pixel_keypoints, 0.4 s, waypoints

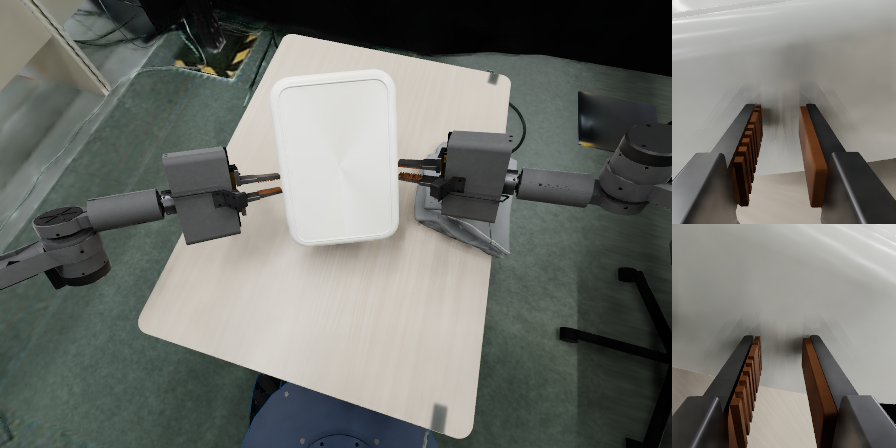R 118 -91 540, -90 -18 40, -13 -76 -63, 18. L -105 -66 533, 91 -22 35, 4 90 44, 17. Base. Head 0 67. Camera 595, -1 -39 -92

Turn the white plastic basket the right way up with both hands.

R643447505566439480567418475 L355476493434465483430434461 B500500500 E500500
